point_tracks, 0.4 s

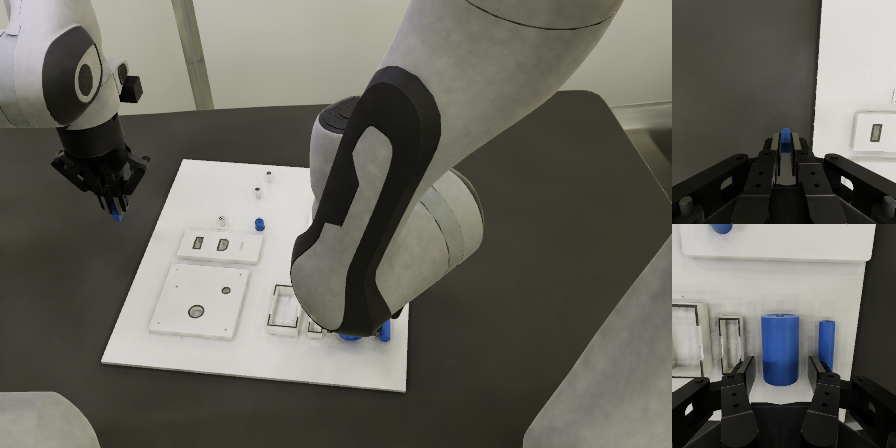R 21 124 790, 1 68 74, 100 5 -6, 47. L -311 -33 872, -2 69 72, 100 8 -5, 9. Camera 702, 0 -67 -74
0: (353.5, 261.8, 0.701)
1: (325.8, 320.0, 0.792)
2: (378.7, 323.1, 0.788)
10: (91.3, 132.1, 0.786)
11: (124.2, 201.5, 0.871)
12: (104.1, 200.0, 0.873)

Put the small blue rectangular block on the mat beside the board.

0: (353.5, 261.8, 0.701)
1: (325.9, 320.0, 0.792)
2: (378.6, 323.1, 0.788)
10: (93.7, 153.6, 0.807)
11: (124.8, 217.4, 0.894)
12: (111.0, 216.3, 0.896)
